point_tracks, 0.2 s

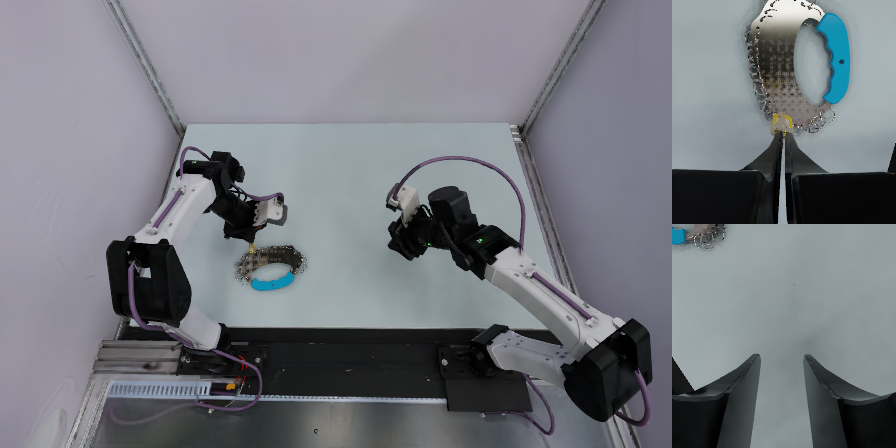R 138 33 864, -63 -9 78, 58 -72 39, 36. L -207 32 928, 44 48 76, -1 85 -52, 1. Camera 939, -2 -51 -86
0: (439.9, 245.2, 0.771)
1: (389.7, 247.2, 0.853)
2: (402.3, 229.5, 0.875)
10: (219.2, 212.6, 0.837)
11: (251.7, 240.6, 0.922)
12: (252.8, 233.1, 0.933)

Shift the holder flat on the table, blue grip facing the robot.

0: (436.5, 244.2, 0.776)
1: (386.0, 246.3, 0.856)
2: (398.3, 228.7, 0.878)
10: (220.1, 214.3, 0.839)
11: (252.0, 242.1, 0.925)
12: (253.0, 235.1, 0.936)
